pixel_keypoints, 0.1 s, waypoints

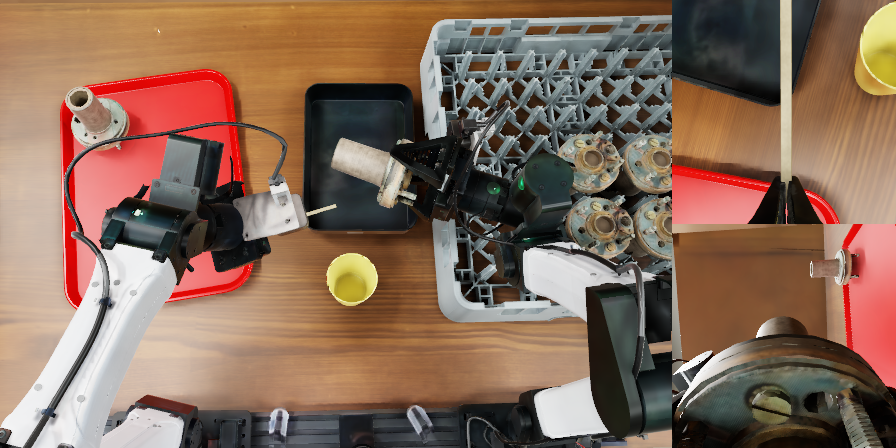R 81 -74 755, -95 -30 11, 0 33 94, 93. L -97 4 775, 43 0 90, 27 95 -13, 4. Camera 909, 0 -30 -95

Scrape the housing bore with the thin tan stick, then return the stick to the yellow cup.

R647458500563400527558435476 L395543508448546508443528508
